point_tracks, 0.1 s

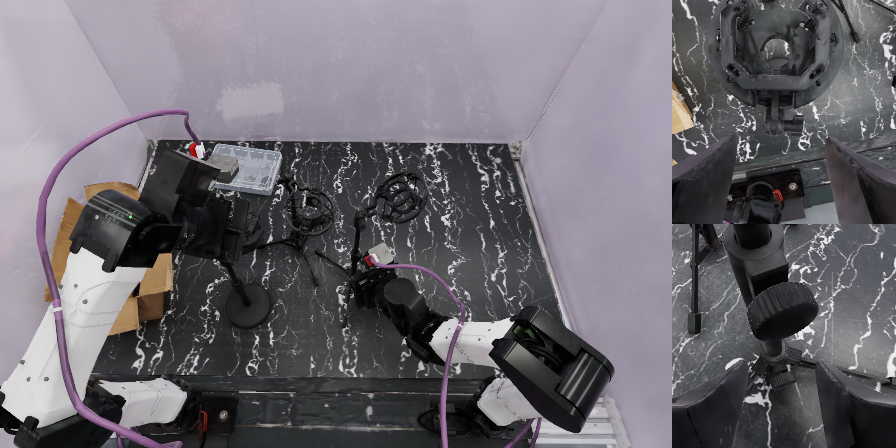R 59 120 901, -48 -53 70, 86 -43 27, 51. L -200 33 665, 10 -3 99, 98 19 -9, 65. Camera 899, 1 -53 -85
0: (391.3, 310.7, 0.816)
1: (348.4, 282.6, 0.891)
2: (374.1, 268.5, 0.910)
10: (185.9, 249.8, 0.546)
11: (243.3, 247.8, 0.661)
12: (196.3, 238.0, 0.669)

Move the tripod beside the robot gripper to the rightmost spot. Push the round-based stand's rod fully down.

0: (385.8, 301.8, 0.818)
1: (341.5, 273.7, 0.885)
2: (367.4, 258.7, 0.906)
10: (189.9, 251.0, 0.562)
11: (245.0, 257.0, 0.676)
12: (200.4, 246.4, 0.686)
